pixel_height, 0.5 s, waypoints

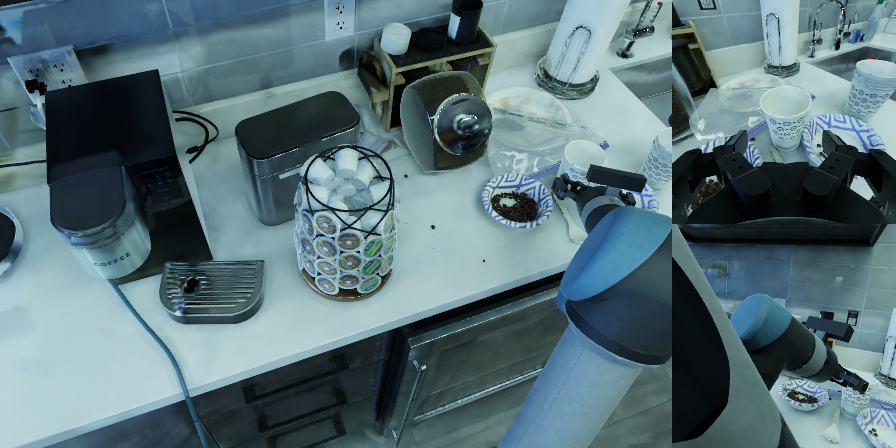R 509 854 716, 21 47 86, 97 3 -26, 85. Camera 982, 0 81 58, 100 0 0

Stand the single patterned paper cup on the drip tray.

R582179090504499496500
